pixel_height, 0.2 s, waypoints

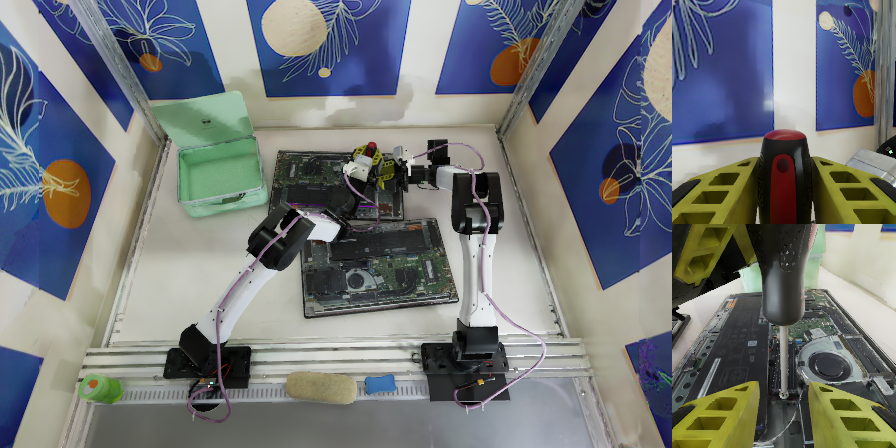R 116 891 688, -98 15 11, 11 2 99, 28. L 89 785 694, 40 -38 83, 91 1 -43, 28. Camera 951, -1 86 50, 100 1 0

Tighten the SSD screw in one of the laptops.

R373175058499496500492 L372150166499499500472
